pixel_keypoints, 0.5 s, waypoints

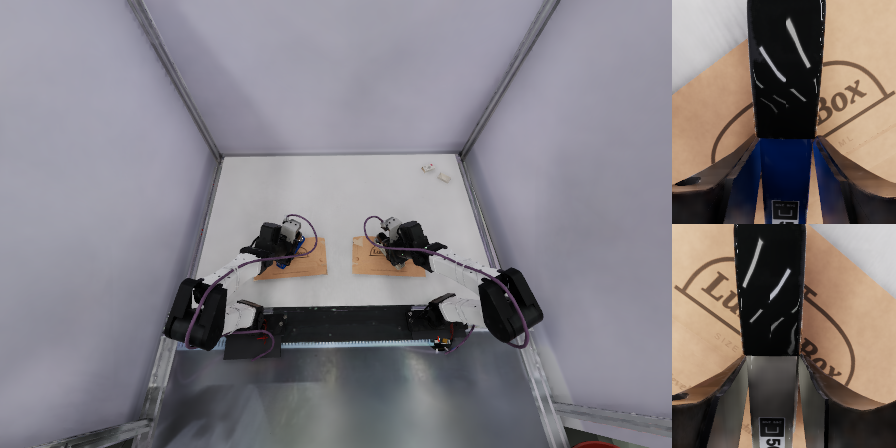R 211 115 998, -35 -2 94, 83 -48 30, 36. L -181 112 1000, 29 -7 95, 88 41 -24, 36. Camera 951, 0 -49 -87

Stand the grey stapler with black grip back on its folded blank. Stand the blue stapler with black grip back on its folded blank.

R574549507553543512557538501 L435554501454546505450542496
